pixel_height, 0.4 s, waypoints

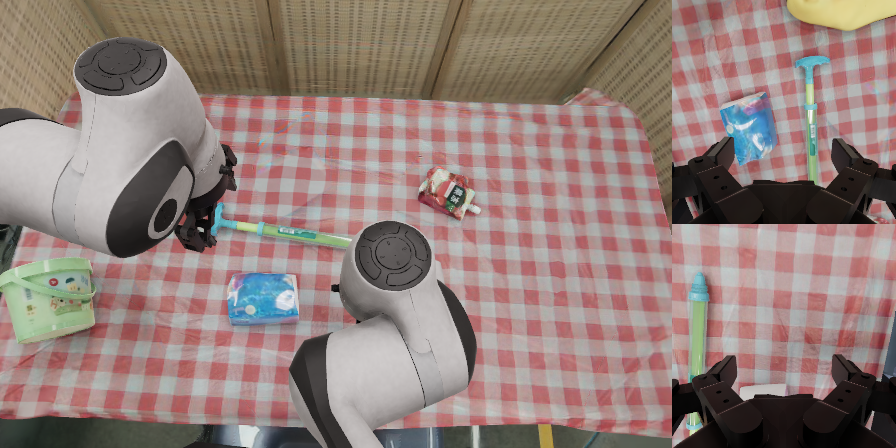R 57 696 104, 0 100 1, 2 1 -100, 85. L -165 606 231, 0 100 0, 25 0 97, 85. Camera 864, 2 94 33, 100 -2 0

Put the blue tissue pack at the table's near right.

R302292130500500500499 L121225273500510499501
